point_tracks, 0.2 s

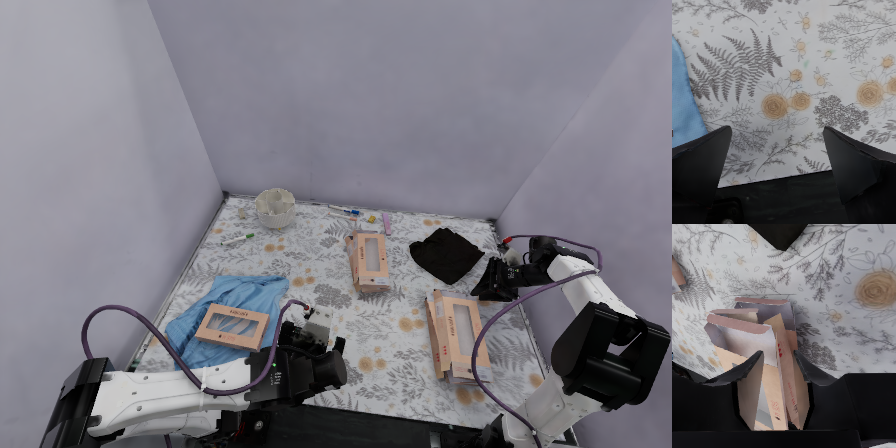R 418 202 780, -44 31 84, 83 49 25, 28. L -57 312 651, 16 -5 99, 96 23 -14, 88. Camera 805, 3 -66 -75
0: (520.5, 288.7, 0.679)
1: (472.8, 289.5, 0.774)
2: (484.3, 296.4, 0.787)
10: (298.4, 382.9, 0.533)
11: (334.1, 358.2, 0.643)
12: (292.1, 345.0, 0.659)

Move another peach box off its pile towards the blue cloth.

0: (514.0, 290.8, 0.688)
1: (467.6, 290.7, 0.784)
2: (478.9, 297.4, 0.796)
10: (298.3, 382.9, 0.533)
11: (334.2, 358.2, 0.643)
12: (292.1, 345.0, 0.659)
